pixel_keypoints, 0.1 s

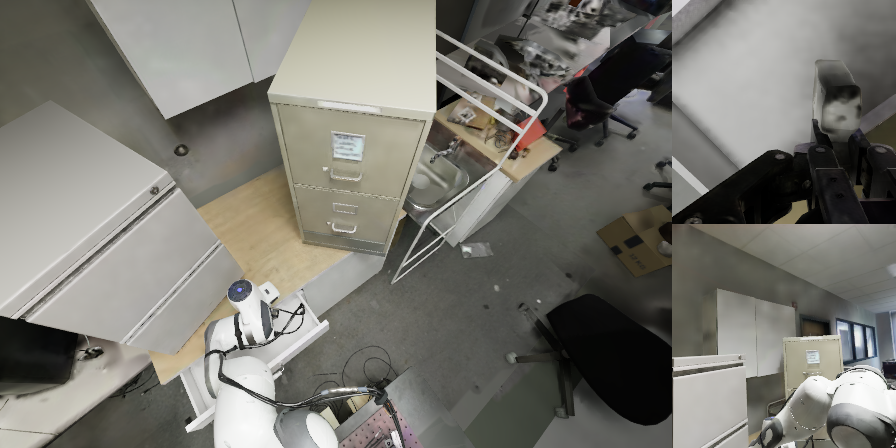R -269 358 1081, 0 51 86, -100 -4 2, 15. Camera 1178, 0 -51 -86

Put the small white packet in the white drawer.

R426651506436655510431657508
